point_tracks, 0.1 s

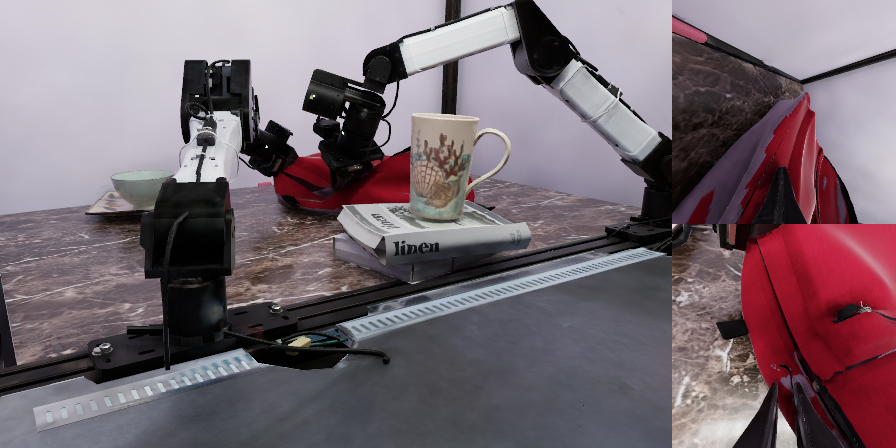R 8 -75 1097, -23 63 74, 85 -24 47, 17. L -85 -140 1273, 58 15 80, 48 -86 -18, 0. Camera 269, -1 -97 -25
0: (357.0, 135.0, 1.009)
1: (331.6, 185.5, 1.089)
2: (348.8, 181.4, 1.106)
10: (257.5, 143.8, 1.177)
11: (298.4, 154.3, 1.271)
12: (294.0, 162.5, 1.275)

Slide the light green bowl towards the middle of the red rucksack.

0: (354.5, 136.1, 1.016)
1: (330.2, 186.2, 1.097)
2: (347.3, 181.9, 1.114)
10: (257.9, 146.0, 1.178)
11: (298.4, 156.9, 1.273)
12: (294.0, 165.1, 1.276)
